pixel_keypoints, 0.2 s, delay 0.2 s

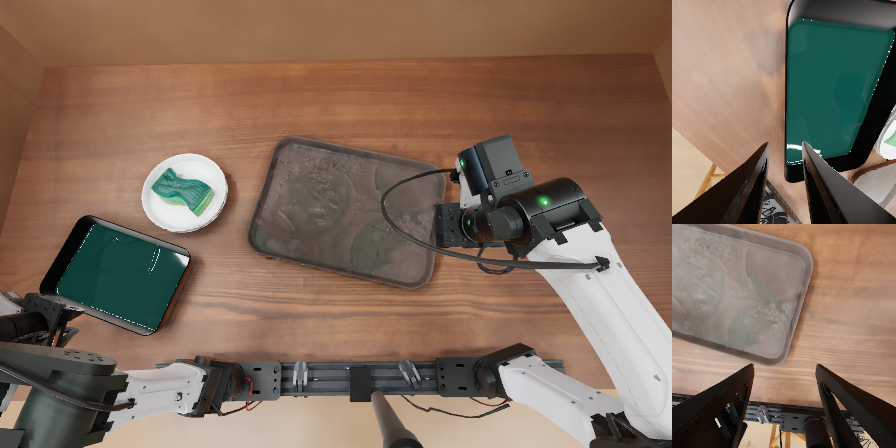R 204 9 641, -6 9 99, 100 -3 6, 64. L -483 178 689, 8 11 99, 30 -95 8, 35. Camera 794, -1 -31 -95

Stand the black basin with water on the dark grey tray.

R650498500593509500642506500 L187659517253617513241663515
